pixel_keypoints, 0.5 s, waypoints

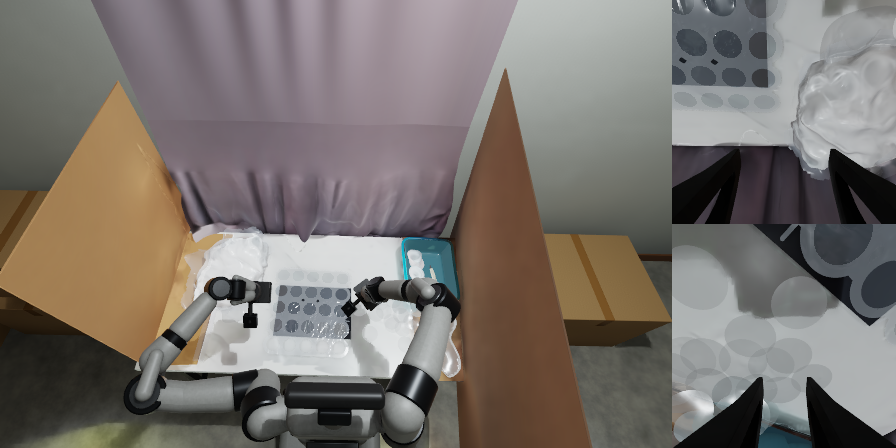R 120 291 1350, 4 46 89, -60 -70 39, 29. L -263 233 1203, -2 23 97, -100 -2 -1, 60. Camera 1387, 2 -56 -83

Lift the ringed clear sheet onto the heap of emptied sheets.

R521626502527640508513630502 L422621580418625571438625571
